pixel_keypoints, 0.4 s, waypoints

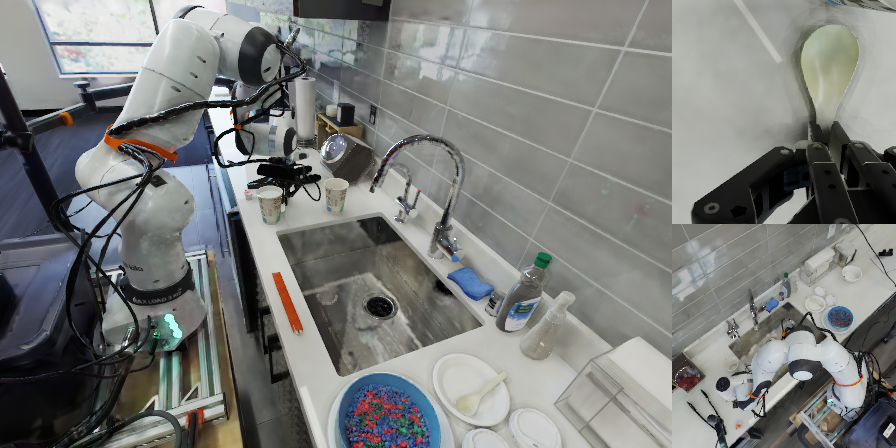R -193 -85 1251, -6 83 56, -97 -17 16, 11. Camera 657, 5 -83 -56

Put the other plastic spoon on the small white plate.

R460401469463447472459446470
